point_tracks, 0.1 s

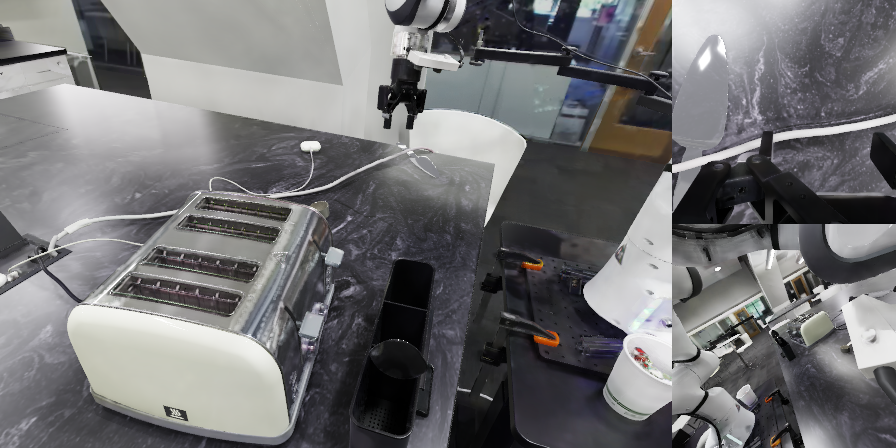R 164 -253 978, -8 94 33, -84 12 -53, 74. Camera 464, 4 -82 -57
0: (404.9, 78.6, 0.938)
1: (411.7, 127.9, 1.003)
2: (384.9, 127.3, 0.953)

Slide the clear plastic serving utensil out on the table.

0: (419.4, 79.5, 0.939)
1: (425.7, 127.2, 1.011)
2: (397.9, 128.4, 0.969)
